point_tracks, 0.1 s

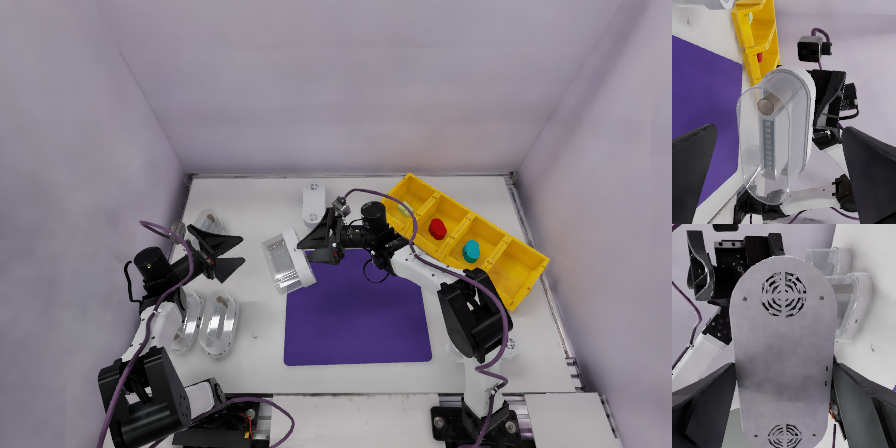R -72 63 895, -98 1 21, 19 47 86, 70. L -241 64 883, 67 -54 52, 15 -59 -79, 93. Camera 989, -1 -55 -84
0: (354.7, 249.8, 0.870)
1: (301.7, 241.9, 0.856)
2: (311.2, 256.7, 0.934)
10: (194.4, 280.4, 0.821)
11: (235.4, 237.1, 0.838)
12: (238.7, 261.8, 0.928)

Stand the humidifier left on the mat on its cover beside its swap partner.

0: (354.2, 243.0, 0.861)
1: (303.6, 232.6, 0.857)
2: (306.6, 242.5, 0.900)
10: (200.7, 280.4, 0.812)
11: (238.1, 233.8, 0.818)
12: (246.4, 258.4, 0.912)
